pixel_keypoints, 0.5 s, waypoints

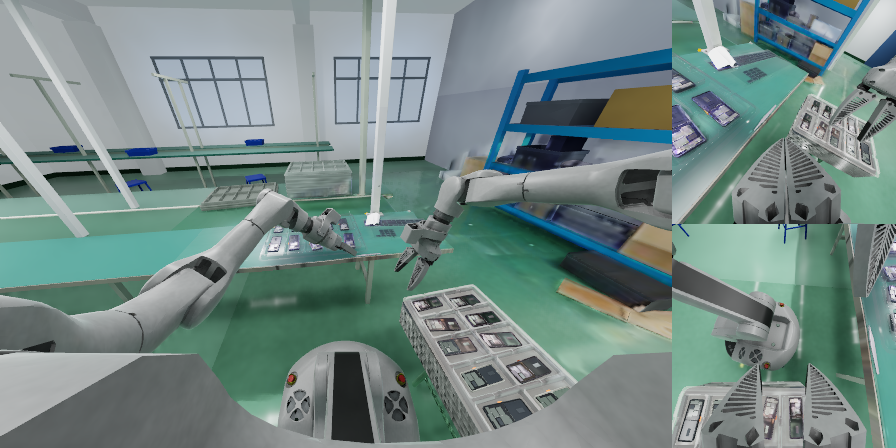R 244 191 686, -32 85 42, -21 -49 85, 81. L 72 116 773, 69 46 56, 58 12 -81, 0. Base. Camera 586, -2 -86 -51

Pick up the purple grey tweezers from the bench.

R584540501574594507562566494 L497525499519544500516542500 B523511497
